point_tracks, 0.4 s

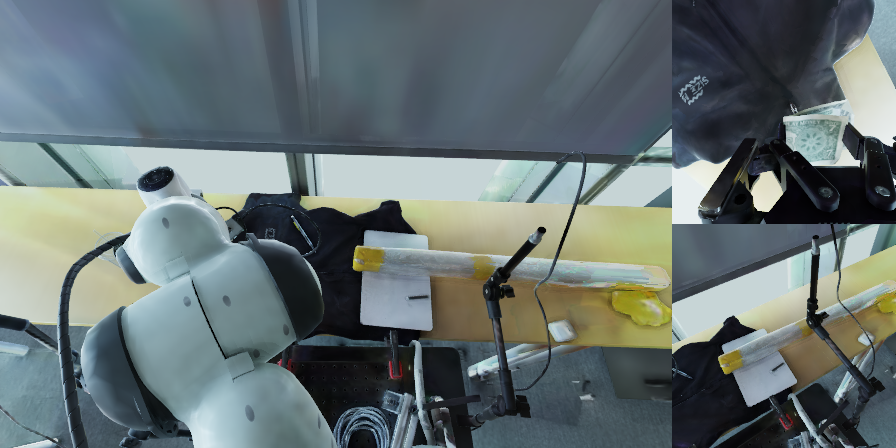R -336 89 970, 0 51 86, -62 67 -40, 63. Camera 1029, 0 -50 -87
0: (194.7, 235.8, 0.866)
1: (221.3, 246.4, 0.986)
2: (197.4, 268.7, 0.953)

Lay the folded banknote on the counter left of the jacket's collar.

0: (169.2, 232.1, 0.884)
1: (195.6, 244.9, 1.001)
2: (177.5, 262.9, 0.974)
